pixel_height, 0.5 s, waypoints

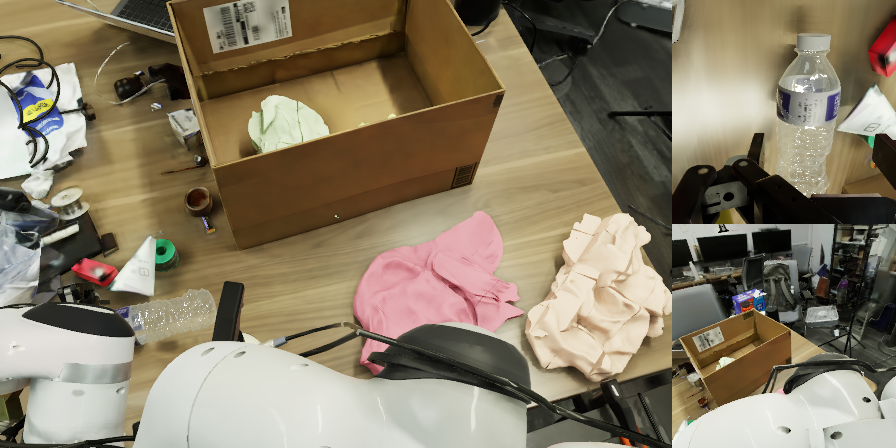R -335 879 317, 5 91 40, -27 -38 89, 77. Camera 997, 0 87 49, 100 0 0

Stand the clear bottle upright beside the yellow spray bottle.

R107335102498497502501
